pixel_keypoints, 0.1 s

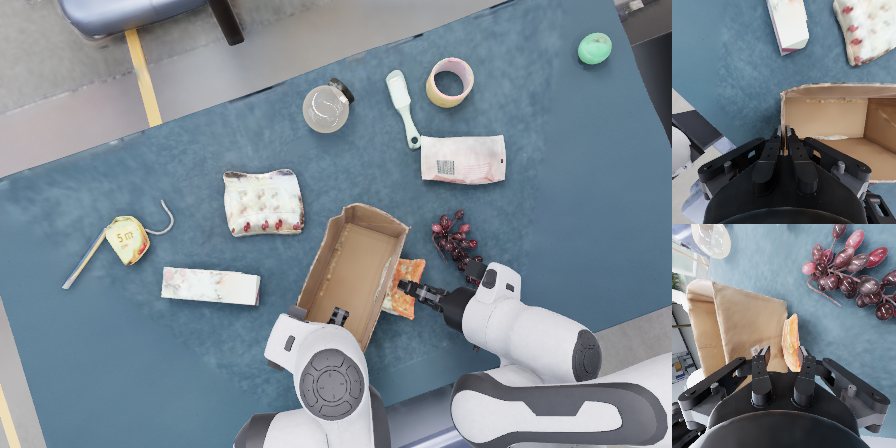R 148 124 860, -53 -15 84, 76 35 54, 45. L -15 203 808, -3 10 99, 37 -92 11, 5. Camera 952, 0 -7 -100

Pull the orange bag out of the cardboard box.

R626614498565588499587601495 L496690502498665502493680503
